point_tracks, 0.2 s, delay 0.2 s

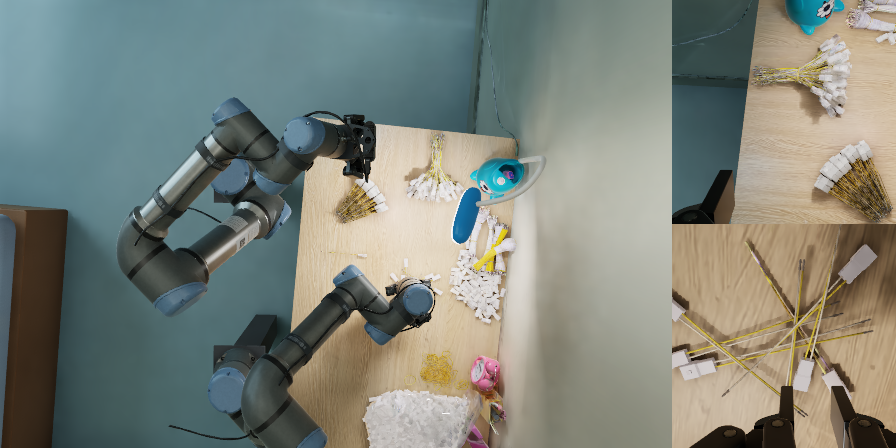R 210 183 1924, 0 -3 100, -99 17 0, 22. L 78 -183 1557, 49 0 87, -2 100 2, 87. Camera 1995, 0 3 -100
0: (410.0, 289.7, 1.805)
1: (412.2, 283.2, 1.924)
2: (398.4, 285.5, 1.925)
10: (344.7, 144.2, 1.453)
11: (367.6, 171.3, 1.558)
12: (368.4, 127.4, 1.556)

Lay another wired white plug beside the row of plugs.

0: (409.2, 287.1, 1.818)
1: (410.7, 282.6, 1.938)
2: (398.7, 283.6, 1.938)
